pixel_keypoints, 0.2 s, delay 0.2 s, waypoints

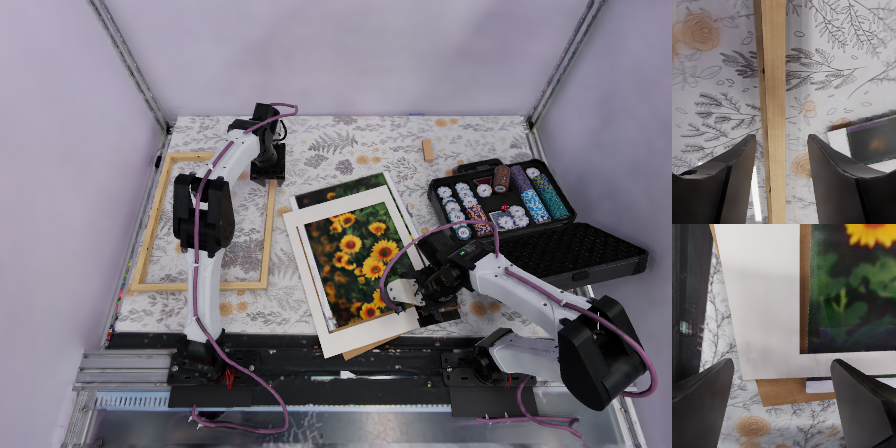R 220 187 945, -29 53 79, -27 -84 47, 74. L -177 -118 1117, 2 18 98, 100 -1 -2, 39. Camera 954, -2 -50 -86

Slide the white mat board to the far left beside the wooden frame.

R619591503600652499585601498 L427416499447435499423435499
